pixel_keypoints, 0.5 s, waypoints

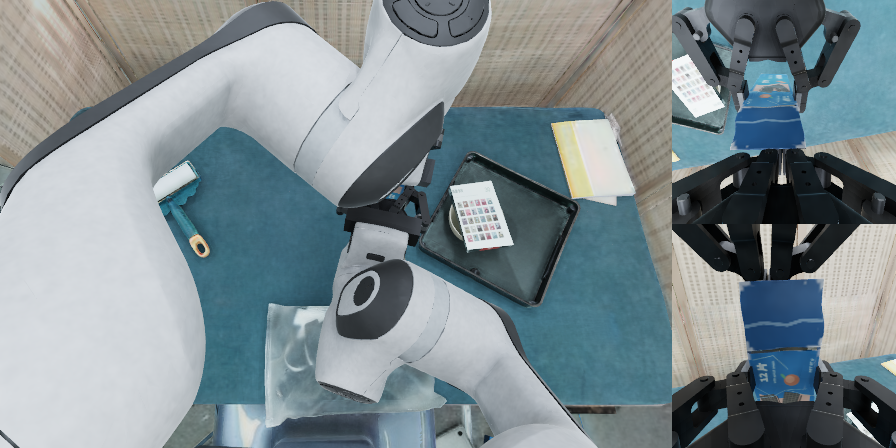R 85 -75 627, 22 -79 57, 97 22 -8, 46. L 77 -113 578, 4 9 100, -98 -21 6, 1. Camera 863, 1 -37 -93

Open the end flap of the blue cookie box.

R538526505531429506570440507 L566329510552375508563379507
